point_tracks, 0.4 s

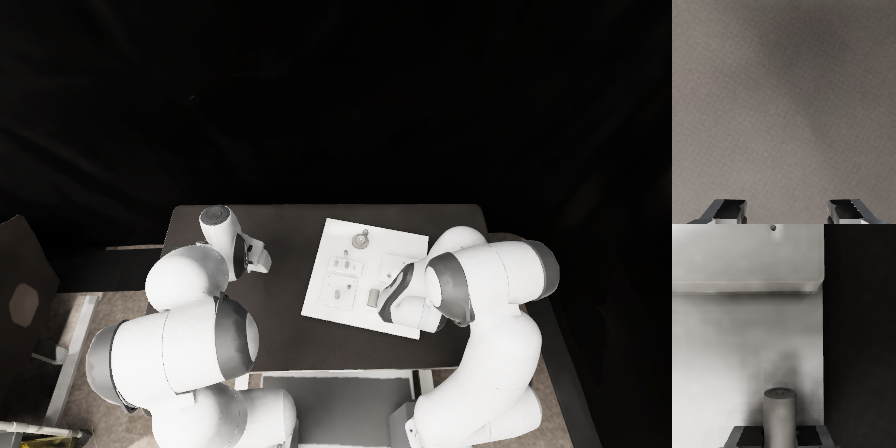R 258 273 1224, -1 53 85, 98 19 -11, 14. L -287 129 1124, -1 53 85, 98 18 -10, 39. Camera 1200, 1 -54 -84
0: (423.1, 294.3, 1.123)
1: (410.3, 307.0, 1.226)
2: (420.8, 309.3, 1.222)
10: (230.8, 247.9, 1.023)
11: (249.3, 269.2, 1.121)
12: (230.4, 265.3, 1.127)

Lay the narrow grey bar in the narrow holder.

0: (412.9, 289.6, 1.107)
1: (403.0, 303.4, 1.209)
2: (409.3, 304.7, 1.207)
10: (230.7, 248.0, 1.022)
11: (249.4, 269.3, 1.121)
12: (230.3, 265.4, 1.127)
